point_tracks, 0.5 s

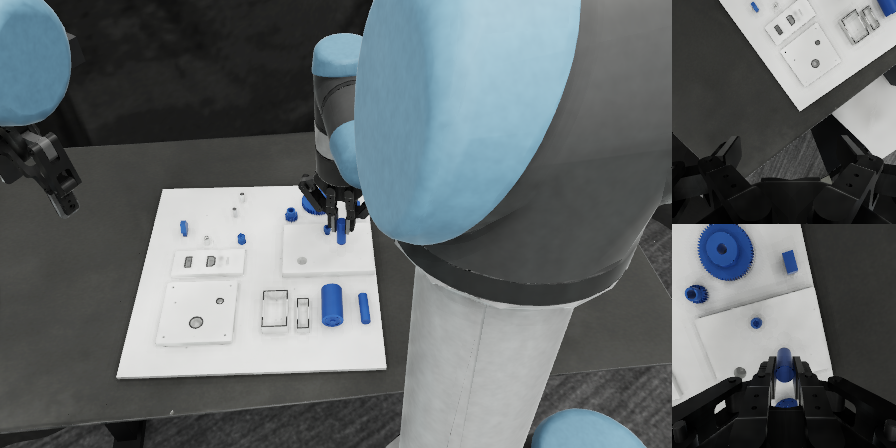R 9 -4 864, 0 67 74, 98 16 -14, 15. L -313 -35 582, -1 66 75, 84 41 -36, 85. Camera 726, 0 -68 -74
0: (342.6, 163.5, 0.776)
1: (330.9, 219.5, 0.867)
2: (352.5, 223.1, 0.862)
10: (-13.7, 96.1, 0.492)
11: (72.7, 211.2, 0.563)
12: (8.5, 172.5, 0.601)

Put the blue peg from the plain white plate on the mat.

0: (480.4, 182.0, 0.796)
1: (459.4, 235.5, 0.886)
2: (472.0, 237.6, 0.883)
10: (-13.7, 96.3, 0.492)
11: (72.7, 211.3, 0.563)
12: (8.5, 172.7, 0.601)
